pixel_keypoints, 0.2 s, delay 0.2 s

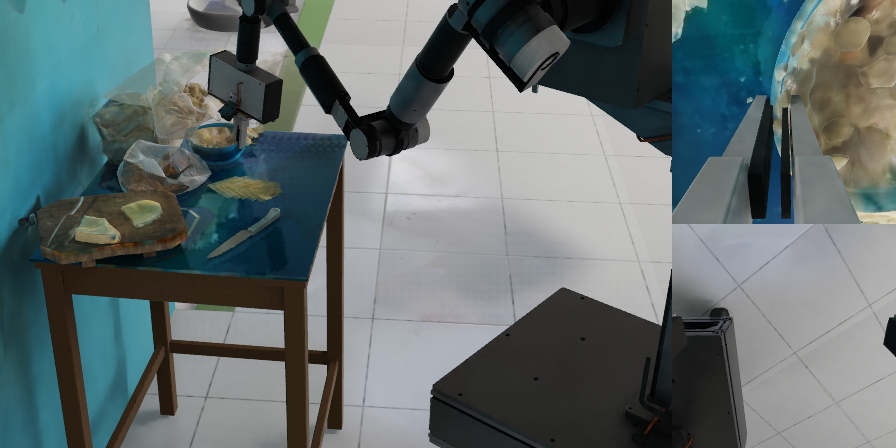R 486 -329 2453, 2 89 46, 67 -35 65, 82. L -191 -165 2094, -13 82 56, -76 -45 48, 3. Base. Head 32 43. Camera 895, 0 -88 -47

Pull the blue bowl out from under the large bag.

R712214500 L429298494421376494428382495 B500500500
